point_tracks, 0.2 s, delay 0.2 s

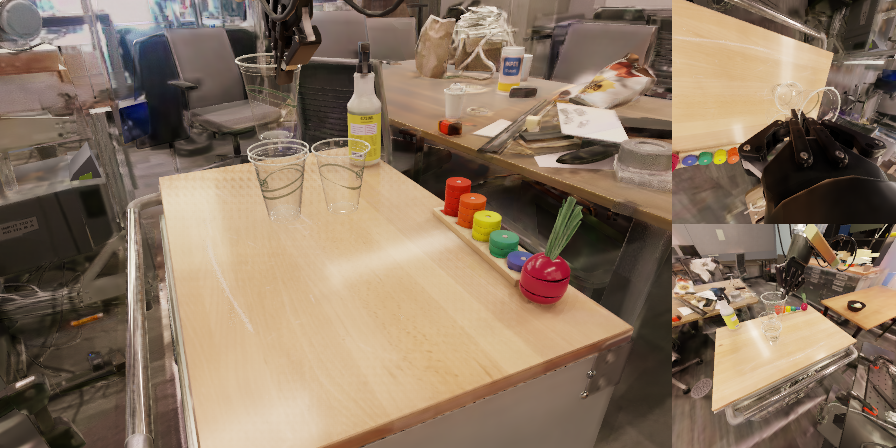R -67 -195 581, -17 64 75, -45 -73 51, 7. Camera 334, -3 -88 -47
0: (292.8, -25.5, 0.491)
1: (287.8, 78.4, 0.574)
2: (279.5, 66.7, 0.588)

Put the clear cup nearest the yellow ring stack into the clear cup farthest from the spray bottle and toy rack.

0: (290.8, -27.3, 0.511)
1: (287.2, 74.9, 0.591)
2: (279.3, 64.0, 0.606)
